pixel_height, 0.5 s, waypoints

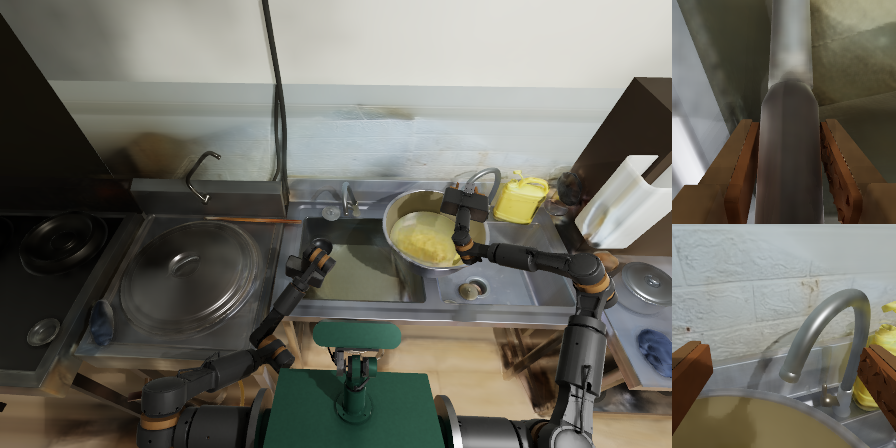R 452 823 850, 34 18 92, 94 1 -34, 55. L -132 1133 652, -16 97 15, 93 21 -30, 22. Camera 1381, 0 77 64, 100 1 0

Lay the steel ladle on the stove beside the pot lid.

R466188558500500500499 L278280365543533484478
